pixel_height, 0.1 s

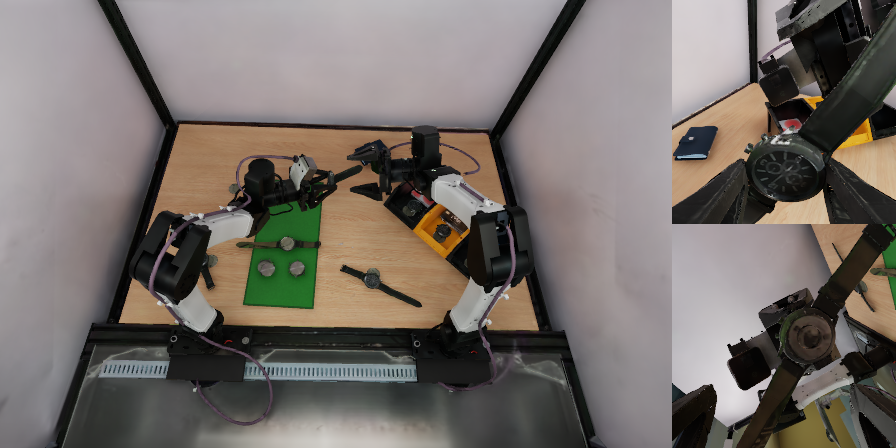R 66 720 557, -99 13 -2, 12 86 -49, 80. L 7 752 556, 92 11 37, 38 -7 -92, 44. Camera 972, 3 87 50, 100 -3 0

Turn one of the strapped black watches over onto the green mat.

R353174252500500500501 L332178241508505496489
